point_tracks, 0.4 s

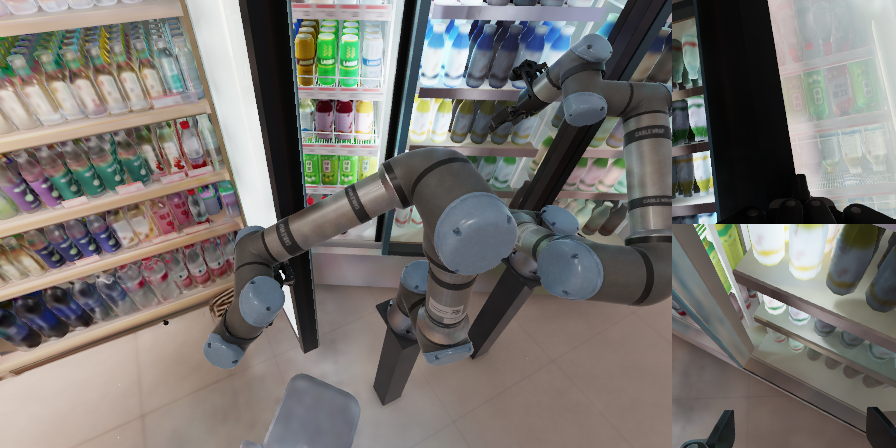R 509 -300 1048, -21 29 93, 91 -29 30, 88. L -145 86 896, 21 -50 84, -96 -28 8, 0. Camera 1166, 0 -69 -72
0: (530.6, 102.0, 0.936)
1: (487.9, 130.1, 1.032)
2: (514.6, 122.8, 1.064)
10: (262.6, 286.4, 0.795)
11: (277.1, 255.6, 0.897)
12: (284.3, 257.8, 0.895)

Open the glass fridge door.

10: (290.5, 270.9, 0.827)
11: (306.0, 244.3, 0.928)
12: (312.5, 247.5, 0.926)
